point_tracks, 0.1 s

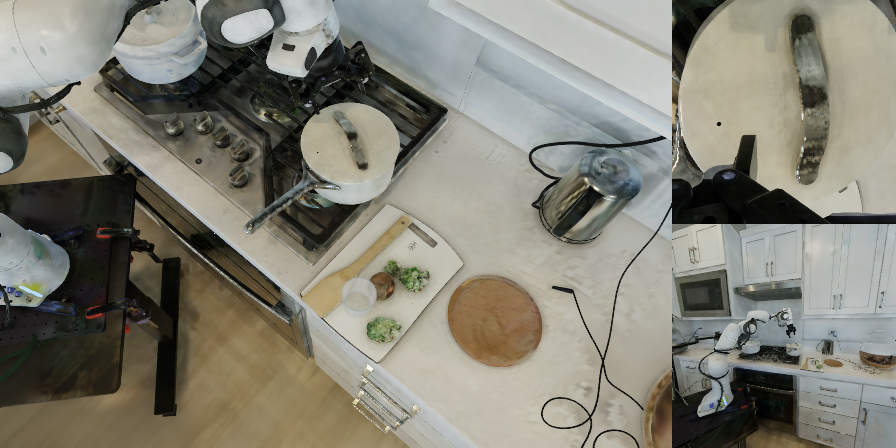R 7 -228 891, 24 38 89, 92 -38 -9, 85. Camera 955, 0 -45 -90
0: (322.6, 55.5, 0.784)
1: (313.9, 111.9, 0.896)
2: (366.3, 89.1, 0.886)

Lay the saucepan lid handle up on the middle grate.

0: (332.1, 69.8, 0.806)
1: (327.7, 120.5, 0.915)
2: (361.9, 105.8, 0.913)
